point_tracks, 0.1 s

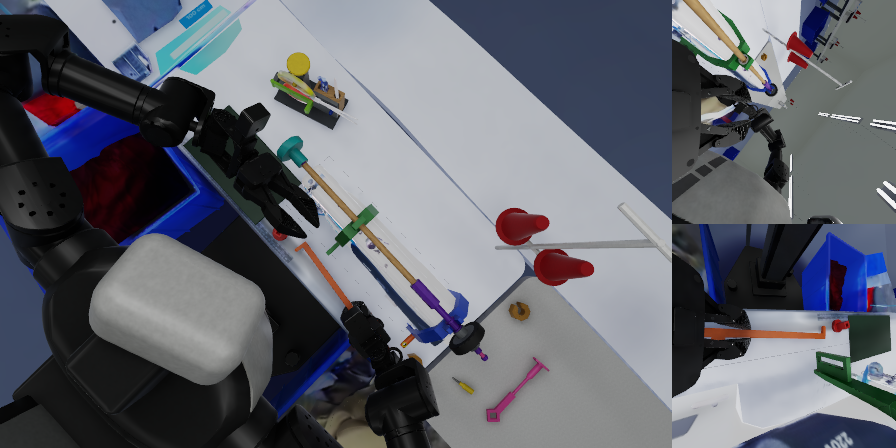R 38 221 1075, -28 -32 90, 81 -59 5, 16. L -52 8 760, 70 71 -9, -59 51 -63, 32. Camera 1104, 0 -7 -100
0: (366.5, 333.0, 0.966)
1: (345.0, 311.6, 1.074)
2: (355.9, 303.5, 1.076)
10: (264.3, 183.1, 0.770)
11: (299.2, 235.5, 0.743)
12: (317.1, 221.1, 0.776)

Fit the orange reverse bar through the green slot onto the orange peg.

0: (367.7, 333.7, 0.954)
1: (348.5, 310.1, 1.062)
2: (354.7, 305.5, 1.063)
10: (264.4, 183.1, 0.770)
11: (299.5, 235.4, 0.744)
12: (316.9, 221.3, 0.776)
